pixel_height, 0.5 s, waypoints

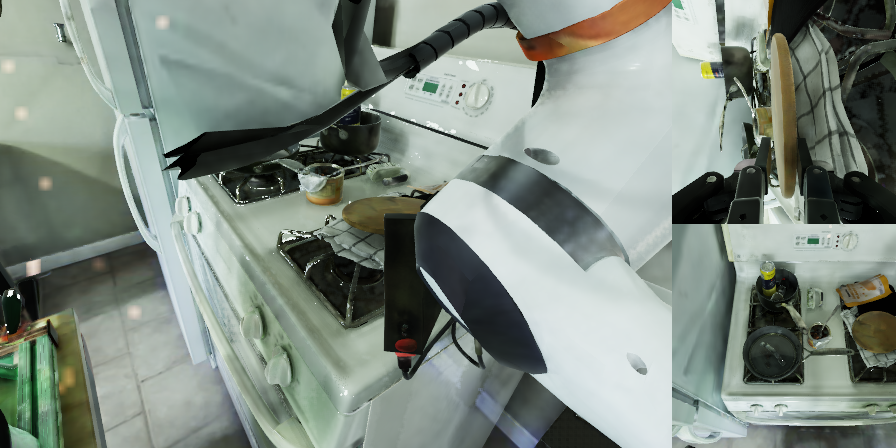R 128 249 392, -14 32 94, 5 95 -32, 23. Camera 341, 2 53 85, 100 -4 0

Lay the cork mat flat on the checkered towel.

R410232082457498494518
